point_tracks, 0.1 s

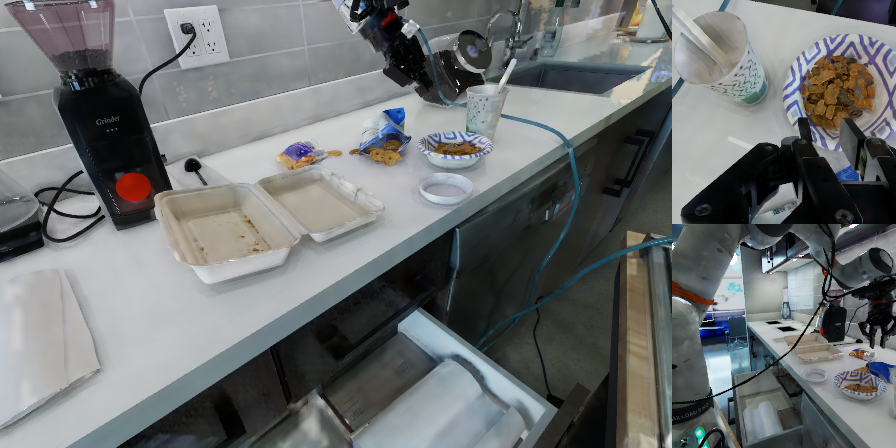R 182 -283 676, 68 67 31, -45 71 -54, 24. Camera 301, -8 -83 -56
0: (387.8, 37.5, 0.639)
1: (427.5, 81.6, 0.688)
2: (421.0, 91.9, 0.665)

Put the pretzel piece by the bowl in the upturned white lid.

0: (387.4, 33.3, 0.625)
1: (419.3, 86.9, 0.680)
2: (407.7, 96.7, 0.661)
